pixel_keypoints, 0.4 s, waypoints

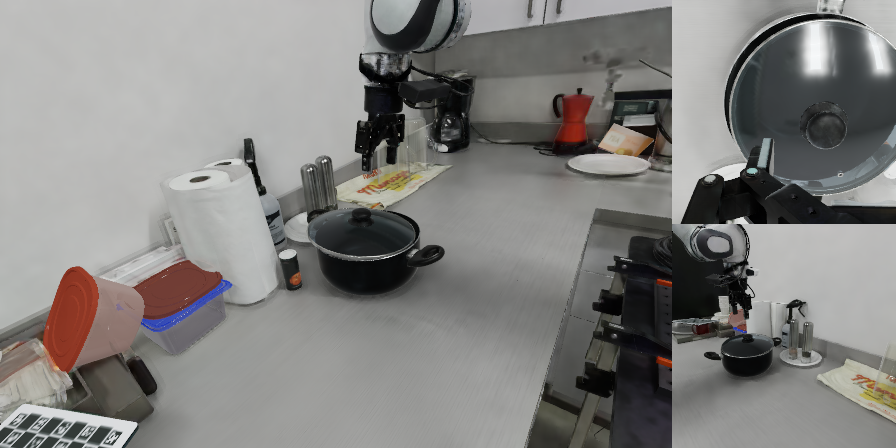R 91 -114 701, 1 90 43, -64 34 -70, 84. Camera 473, -12 -89 -44

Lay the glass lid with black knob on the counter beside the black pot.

R529339530540417528512434532
